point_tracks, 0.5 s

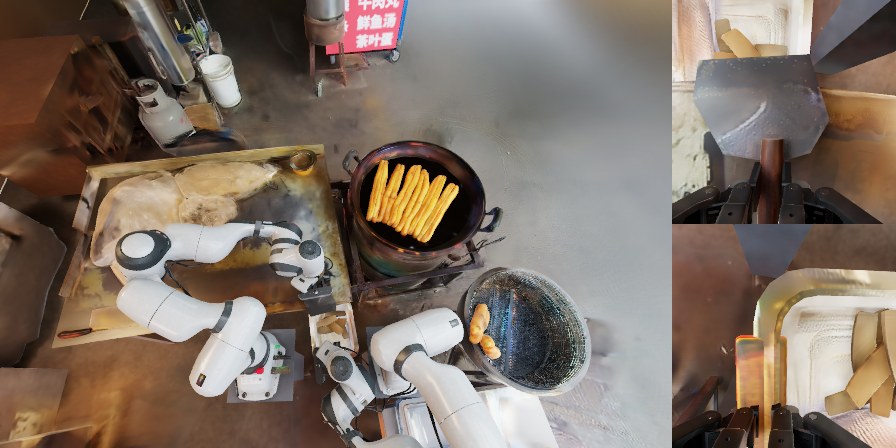R 11 553 1190, -2 34 94, -15 -93 34, 12. L -91 260 1193, -3 52 85, -98 15 -12, 20. Camera 1335, 0 -46 -89
0: (339.7, 360.7, 1.077)
1: (339.3, 361.9, 1.184)
2: (338.1, 353.6, 1.195)
10: (312.9, 276.1, 1.091)
11: (309.3, 287.5, 1.191)
12: (318.9, 285.8, 1.196)

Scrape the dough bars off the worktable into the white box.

0: (339.7, 360.7, 1.077)
1: (339.1, 360.4, 1.186)
2: (338.3, 355.1, 1.193)
10: (303.4, 274.2, 1.057)
11: (305.0, 286.0, 1.158)
12: (309.8, 284.4, 1.161)
